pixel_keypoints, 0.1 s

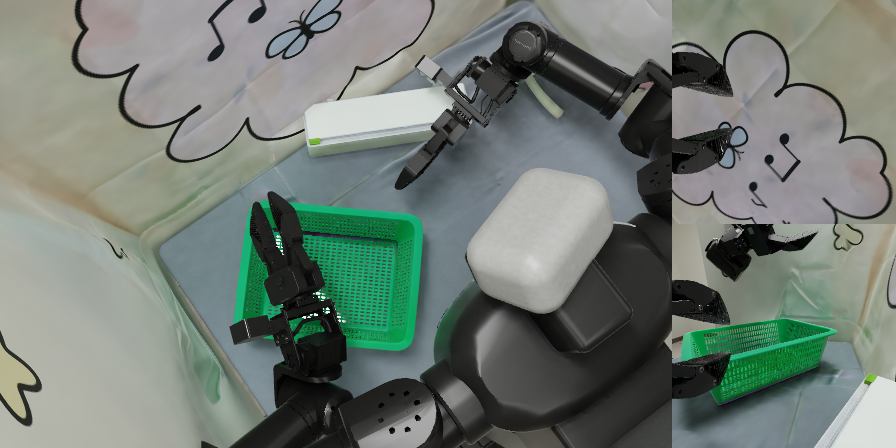R 124 -75 1311, -65 74 17, 20 -5 98, 33. L -114 -34 1109, -35 -92 18, 60 -36 -71, 39. Camera 1434, 0 -18 -98

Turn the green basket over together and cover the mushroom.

R598385532557455521558457525 L455572500440457498419480502
